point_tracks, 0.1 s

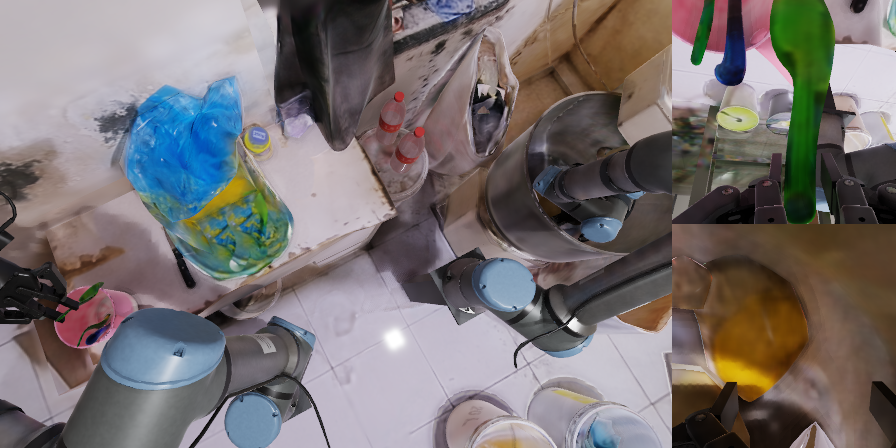R 688 14 1156, -14 37 92, -93 27 -25, 88. L -521 166 678, 45 57 68, 73 -68 9, 28. Camera 1224, 0 -19 -98
0: (573.3, 213.5, 1.046)
1: (558.4, 223.8, 1.170)
2: (532.7, 232.7, 1.143)
10: (-4.1, 281.4, 0.596)
11: (75.1, 301.6, 0.680)
12: (55.2, 319.2, 0.675)

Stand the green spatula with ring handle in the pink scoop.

0: (576.4, 206.6, 0.998)
1: (569.0, 218.5, 1.113)
2: (538.8, 229.0, 1.102)
10: (-34.7, 284.7, 0.592)
11: (42.8, 313.2, 0.664)
12: (34.4, 321.2, 0.662)
